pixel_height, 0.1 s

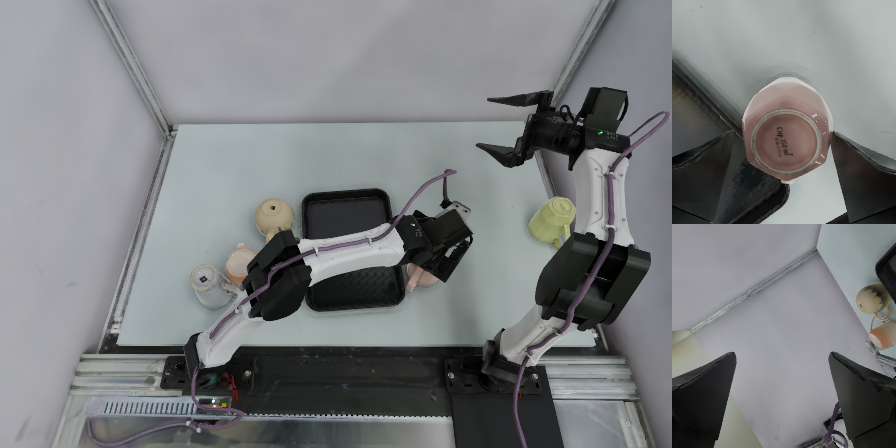R 294 601 596, -67 33 67, -9 85 -51, 86. L 190 858 428, 33 81 48, 79 4 -61, 86. Camera 947, -2 86 52, 100 2 0

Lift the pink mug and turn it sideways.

R490123346 L429257075503500494500
